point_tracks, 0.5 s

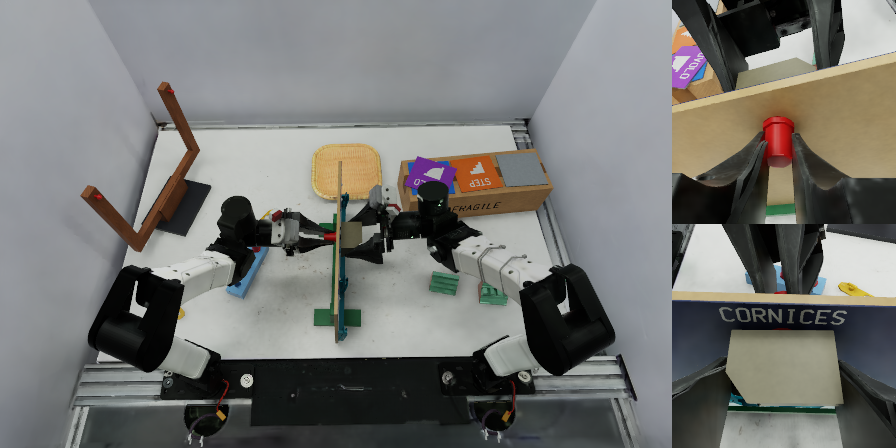R 33 29 880, -99 7 15, 2 -86 51, 64. L -16 28 877, 100 2 0, -2 98 -21, 17. Camera 959, -2 -51 -86
0: (407.7, 233.9, 0.862)
1: (351.4, 255.1, 0.859)
2: (351.4, 220.9, 0.902)
10: (272.8, 236.2, 0.877)
11: (328.5, 245.5, 0.873)
12: (328.8, 228.8, 0.881)

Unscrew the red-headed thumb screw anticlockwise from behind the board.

0: (407.8, 234.0, 0.862)
1: (351.4, 246.5, 0.869)
2: (351.4, 229.0, 0.891)
10: (272.6, 232.2, 0.875)
11: (328.3, 236.1, 0.865)
12: (328.6, 231.8, 0.883)
